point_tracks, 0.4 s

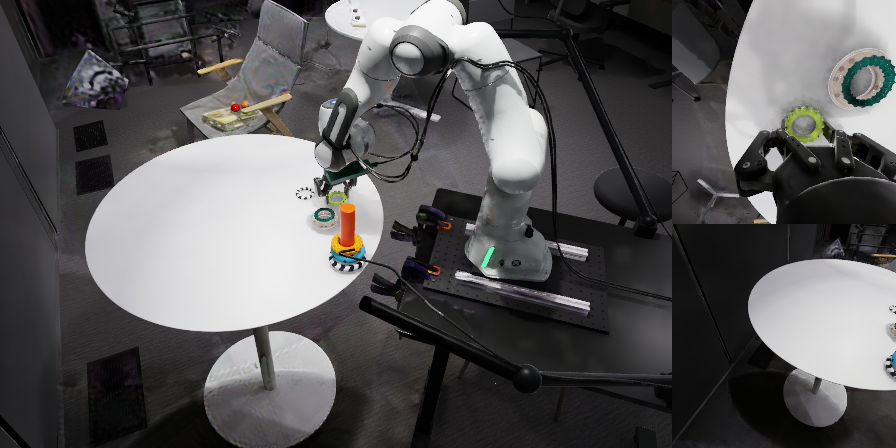R 2 -82 1631, 3 73 69, -92 29 -27, 66. Camera 1045, 0 -74 -67
0: (335.5, 168.7, 1.548)
1: (348.8, 194.9, 1.642)
2: (324.2, 202.4, 1.619)

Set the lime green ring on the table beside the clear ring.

0: (334.9, 169.5, 1.551)
1: (344.8, 197.1, 1.642)
2: (325.8, 202.5, 1.623)
